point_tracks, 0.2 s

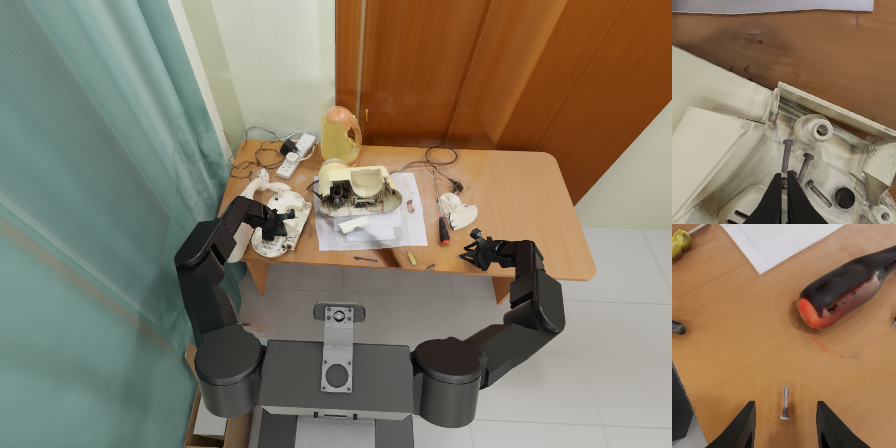R 448 100 1301, -57 4 82, 59 -68 44, 33. L -186 36 1349, 47 42 78, 14 84 -53, 3. Camera 1194, 0 -54 -84
0: (496.9, 253.8, 1.203)
1: (461.7, 258.4, 1.290)
2: (468.3, 247.5, 1.313)
10: (263.6, 219.7, 1.256)
11: (284.4, 236.6, 1.343)
12: (284.0, 231.2, 1.355)

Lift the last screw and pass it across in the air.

0: (496.0, 255.2, 1.207)
1: (461.4, 258.7, 1.296)
2: (467.6, 249.0, 1.317)
10: (263.6, 219.7, 1.255)
11: (284.4, 236.3, 1.344)
12: (284.0, 231.5, 1.354)
